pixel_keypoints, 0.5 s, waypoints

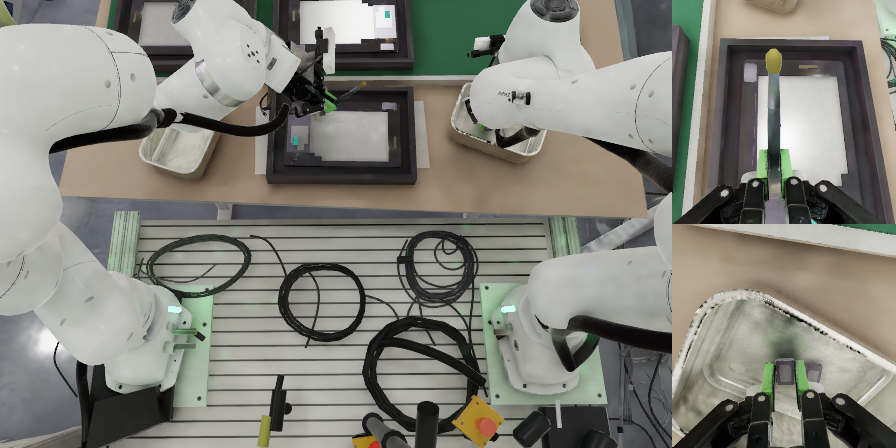R 318 -212 1062, 0 31 95, 98 -17 5, 15. L -15 -239 1006, 60 25 76, -1 95 -31, 8. Camera 973, 0 -31 -95

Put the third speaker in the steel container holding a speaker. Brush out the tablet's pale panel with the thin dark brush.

R683276448651332453673326454 L455281513494329513495317511
